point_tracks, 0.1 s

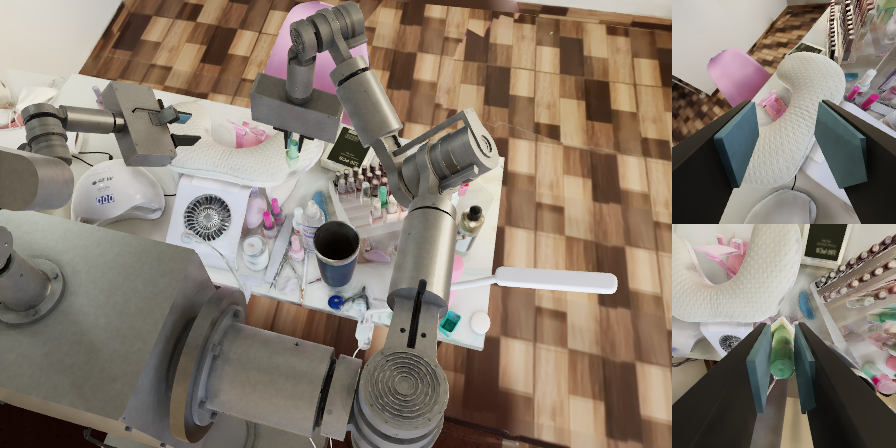R -78 -157 986, -11 36 93, 96 28 1, 15. L -298 -190 1044, 59 -7 80, 39 90 -21, 43. Camera 1049, 0 -51 -86
0: (298.0, 105.2, 0.875)
1: (286.1, 138.5, 0.986)
2: (304.0, 143.7, 0.986)
10: (133.1, 124.5, 0.947)
11: (192.6, 142.9, 1.037)
12: (182.0, 115.7, 1.050)

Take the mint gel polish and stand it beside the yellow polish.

0: (284.9, 105.8, 0.881)
1: (277.1, 137.1, 0.994)
2: (286.0, 142.4, 0.993)
10: (150.5, 130.2, 0.924)
11: (209.6, 152.1, 1.013)
12: (201.5, 121.8, 1.025)
